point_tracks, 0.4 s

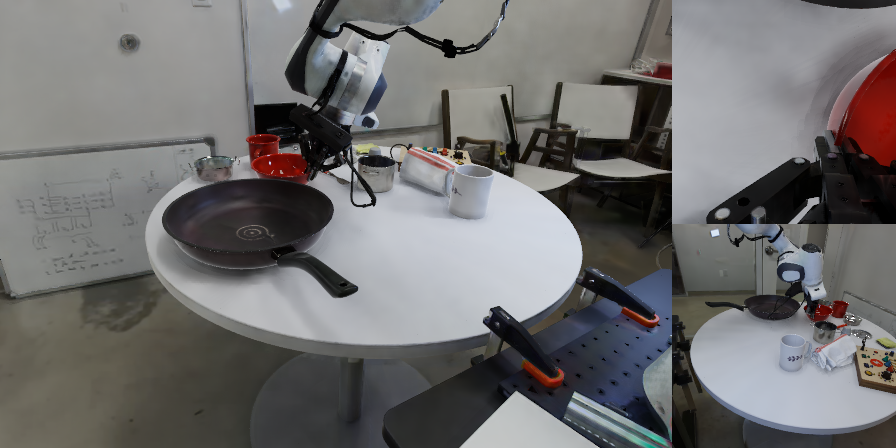R -62 -116 996, -39 72 58, -80 -58 17, 4. Camera 399, 2 -89 -46
0: (329.5, 132.7, 0.927)
1: (314.0, 178.1, 0.994)
2: (306.1, 172.5, 0.998)

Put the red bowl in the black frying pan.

0: (330.8, 122.2, 0.899)
1: (314.2, 169.2, 0.966)
2: (307.3, 164.4, 0.970)
